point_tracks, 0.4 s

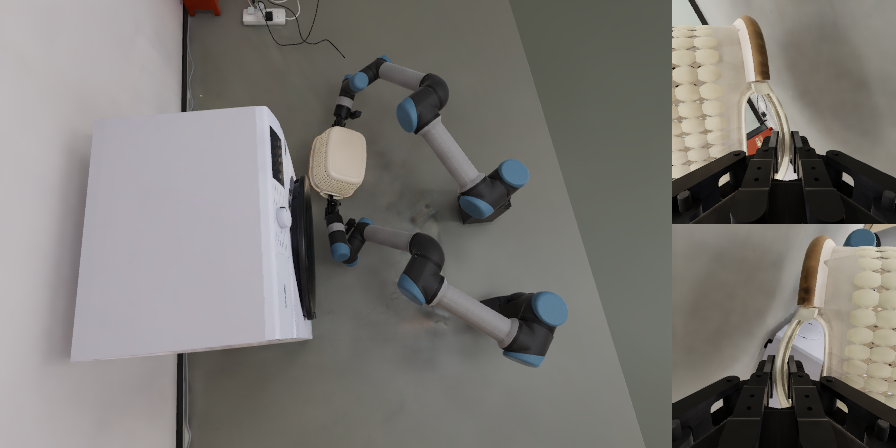R -7 -402 1777, -28 96 2, 36 13 -92, 11. L -27 -112 1689, -16 -82 56, -41 57 72, 11. Camera 1712, 0 -29 -96
0: (341.4, 114.7, 1.775)
1: (333.3, 139.5, 1.792)
2: (335.6, 138.9, 1.763)
10: (334.3, 220.8, 1.622)
11: (328.7, 201.3, 1.700)
12: (331.5, 197.0, 1.678)

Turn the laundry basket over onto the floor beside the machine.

0: (338.3, 111.8, 1.831)
1: (330.6, 135.9, 1.857)
2: (330.0, 135.3, 1.837)
10: (330.2, 211.7, 1.682)
11: (325.8, 194.9, 1.767)
12: (325.3, 191.9, 1.752)
